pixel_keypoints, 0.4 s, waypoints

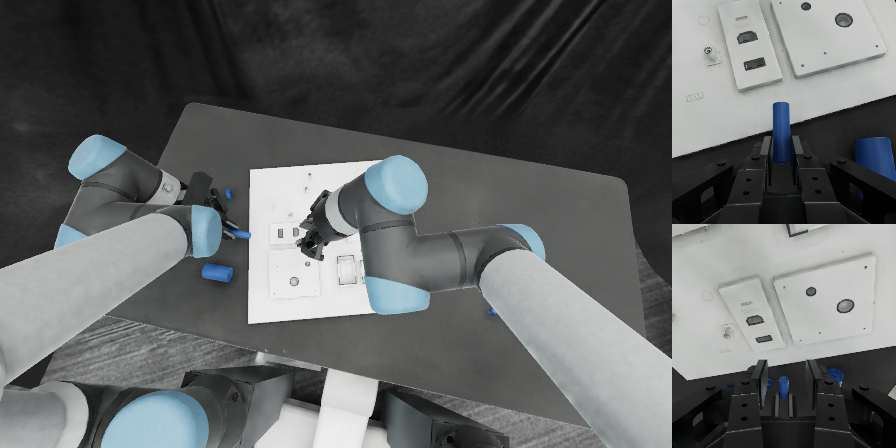R -60 19 663, -49 24 84, -18 91 -37, 30. L -239 13 744, 48 41 78, -18 91 -37, 14. Camera 758, 0 -37 -93

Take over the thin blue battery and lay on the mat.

R499491500472495501467534498 L315487535362527534364514527
